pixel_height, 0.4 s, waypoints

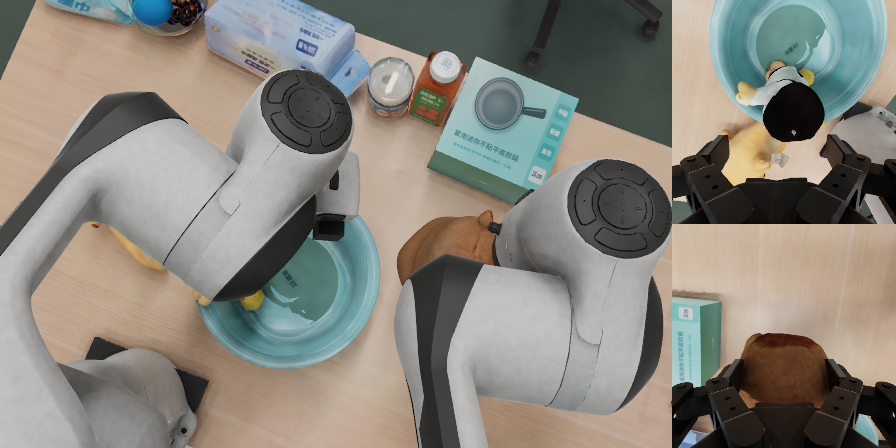R 187 776 104, 0 100 1, -30 1 -95, 71. L -108 786 156, -27 96 -6, -1 -6 -100, 85. Camera 1008, 0 98 19, 100 0 0

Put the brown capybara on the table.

R523261188498499499460 L257244225505488505501
